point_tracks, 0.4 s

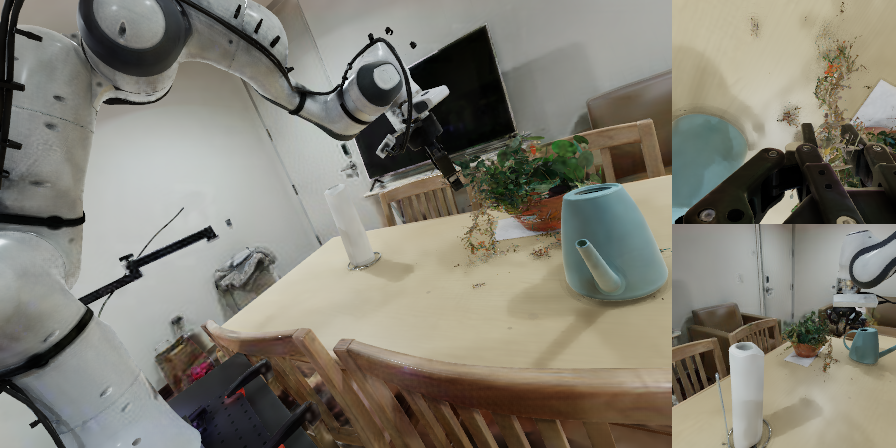R 271 -91 736, 58 80 15, 18 -30 94, 21. Camera 410, -40 -89 -22
0: (427.3, 139.1, 0.718)
1: (457.3, 185.4, 0.717)
2: (454.3, 182.0, 0.755)

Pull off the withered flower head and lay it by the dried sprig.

0: (427.9, 138.7, 0.711)
1: (456.9, 186.4, 0.708)
2: (456.5, 181.8, 0.744)
